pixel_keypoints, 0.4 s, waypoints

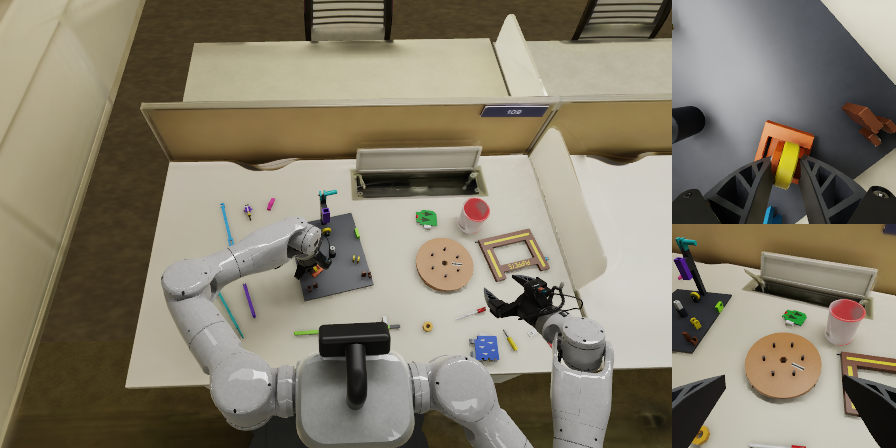R 439 166 1088, -34 -39 85, 91 -36 20, 89. L -76 143 1338, 9 44 89, -47 81 -35, 23. Camera 1272, 1 -48 -87

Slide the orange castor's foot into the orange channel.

L472544500476568504479560497
